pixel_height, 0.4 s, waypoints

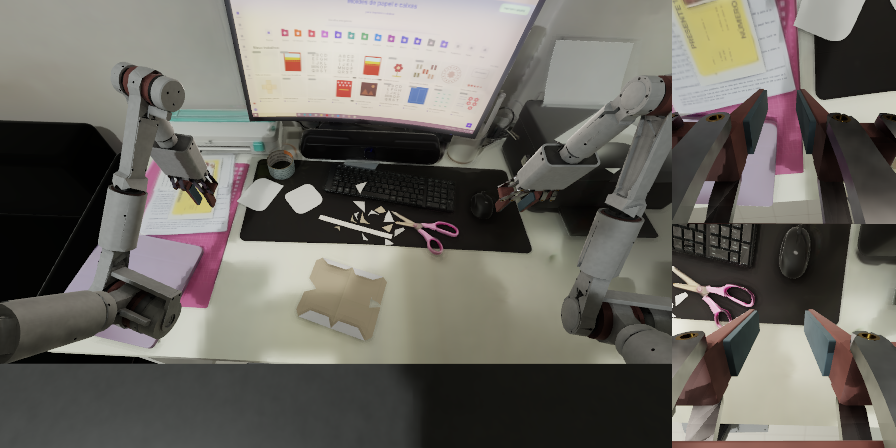R 378 561 400, 1 98 18, 100 -1 0, 41. L -306 604 446, 0 100 4, 98 1 -18, 26. Base. Head 0 58. Camera 729, 0 85 53, 100 0 0

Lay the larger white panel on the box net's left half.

R511205168500500500499 L266191061495534501499 B500500499
